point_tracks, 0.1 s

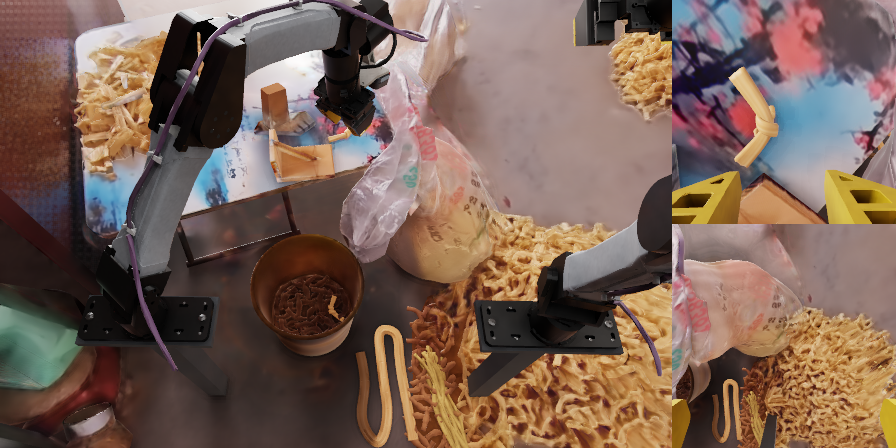R 372 -241 603, 4 1 100, 100 -1 -4, 93. L 21 -189 883, 9 44 89, 77 54 -34, 38. Camera 718, -1 -51 -86
0: (695.5, -13.5, 0.483)
1: (582.4, 36.3, 0.605)
2: (672.9, 33.8, 0.601)
10: (342.3, 77.0, 0.776)
11: (359.3, 130.3, 0.873)
12: (335.1, 115.9, 0.893)

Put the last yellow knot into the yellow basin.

0: (695.6, -13.5, 0.483)
1: (582.4, 36.3, 0.605)
2: (672.9, 33.7, 0.601)
10: (342.0, 78.2, 0.790)
11: (358.0, 131.6, 0.887)
12: (334.7, 116.4, 0.907)
